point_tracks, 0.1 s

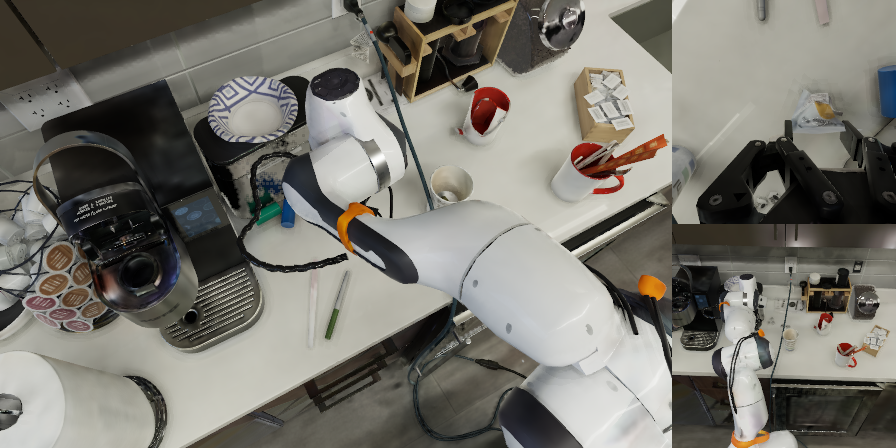R 5 -44 933, 2 43 90, -95 -29 15, 52. Camera 902, 0 -43 -90
0: (337.5, 170.4, 0.824)
1: (355.2, 207.1, 0.927)
2: (321.6, 197.2, 0.938)

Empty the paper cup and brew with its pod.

0: (337.0, 168.9, 0.830)
1: (344.9, 203.1, 0.936)
2: (330.0, 198.7, 0.941)
